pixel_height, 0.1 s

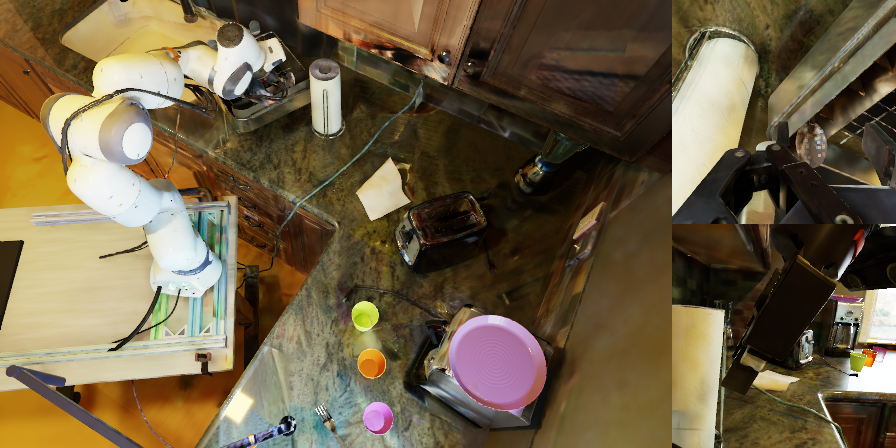R -173 1039 1015, 20 89 40, -92 2 40, 58. Camera 1281, 2 89 45, 100 -2 0

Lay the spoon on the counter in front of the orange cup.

R280071245504502501500
